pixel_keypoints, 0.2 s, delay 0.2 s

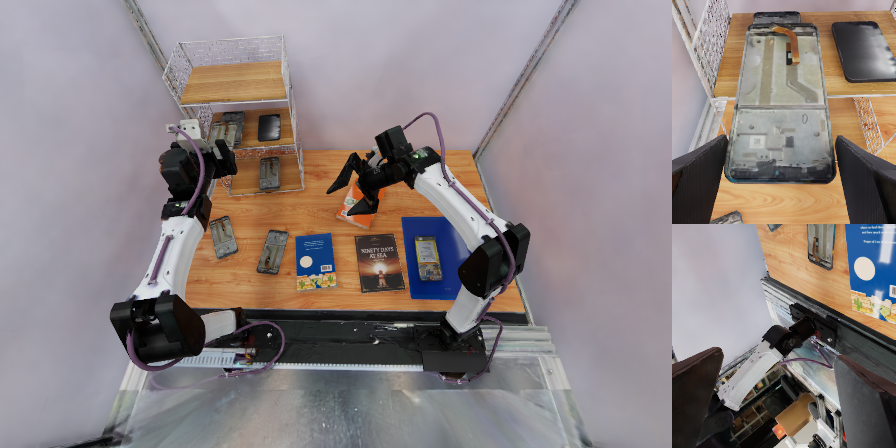R 16 -65 724, -76 22 61, 60 61 52, 83. L -334 -194 745, -5 -79 61, 100 -6 0, 76. Camera 864, -1 -51 -86

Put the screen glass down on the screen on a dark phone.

R546433509495430500517481485 L373420521395373511366377508
